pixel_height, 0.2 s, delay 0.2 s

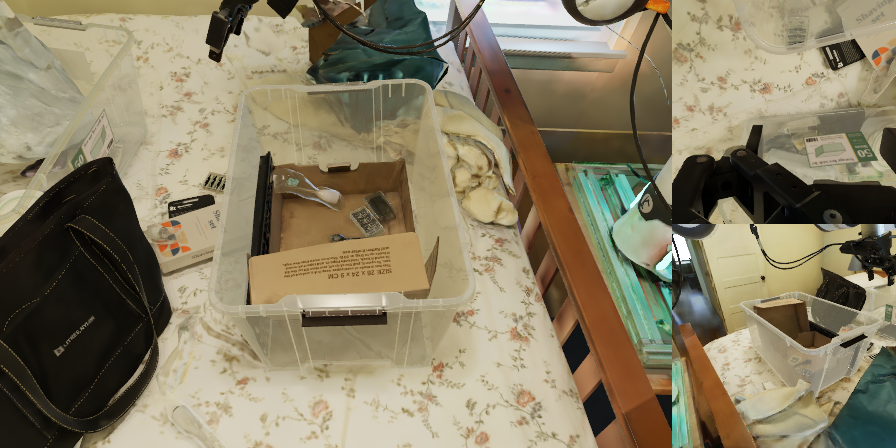R -202 531 873, -35 93 9, -26 0 -96, 87. Camera 908, 0 76 65, 100 0 0

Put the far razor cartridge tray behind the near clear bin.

R227047376500500500501
